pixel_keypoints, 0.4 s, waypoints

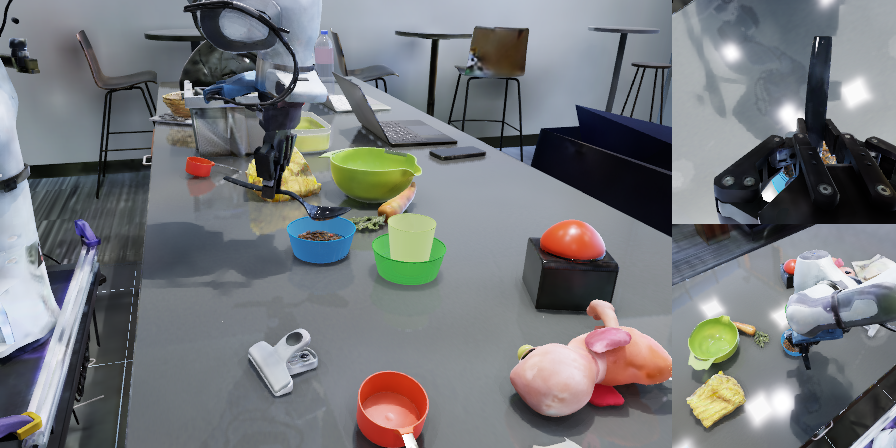R -110 -60 992, -16 89 42, 26 -38 89, 20. Camera 435, 1 -93 -38

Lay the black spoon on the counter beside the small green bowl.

R457311463446422471450417454
